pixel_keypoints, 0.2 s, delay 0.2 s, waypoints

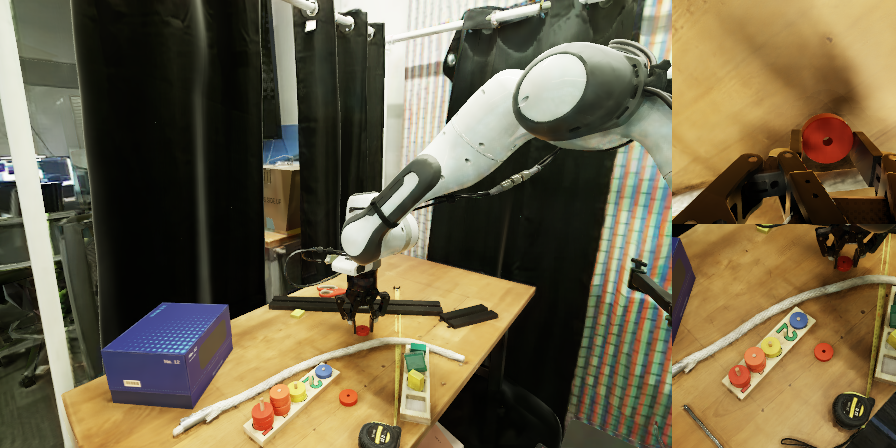R 68 263 834, 3 97 24, 99 -5 11, 36. Camera 495, -2 -97 -24

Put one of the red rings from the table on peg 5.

R519568448510638452528637446
